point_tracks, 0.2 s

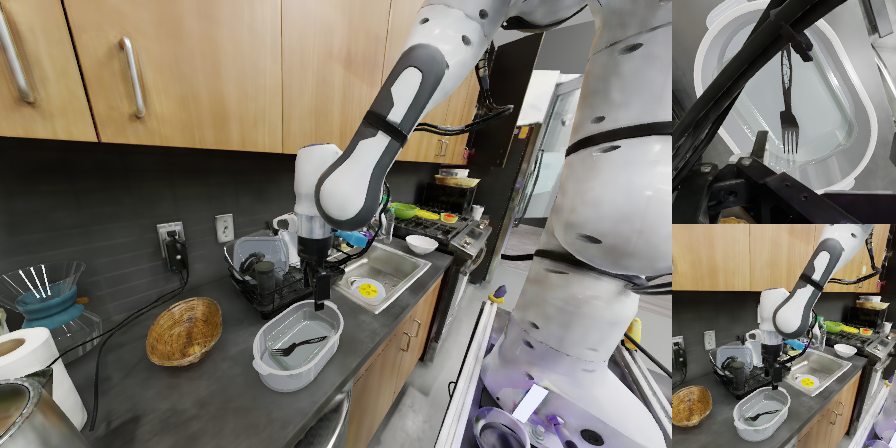R -56 178 508, -5 95 31, 39 31 -87, 88. Camera 640, 7 -95 -31
0: (313.8, 252.5, 0.471)
1: (306.6, 285.1, 0.555)
2: (320.1, 312.8, 0.461)

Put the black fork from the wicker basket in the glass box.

done
